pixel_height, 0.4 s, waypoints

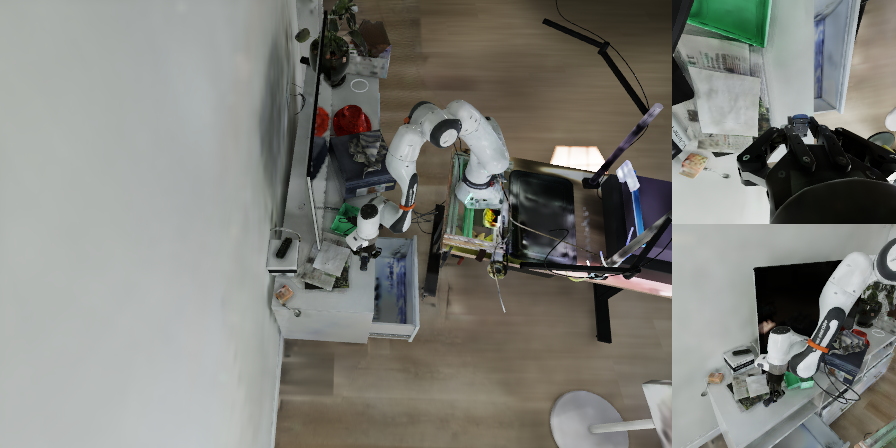R 126 1728 824, 1 99 -11, 98 -3 -21, 34. Camera 2320, 0 87 50, 100 0 0

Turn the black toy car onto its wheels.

R364259603526461501467
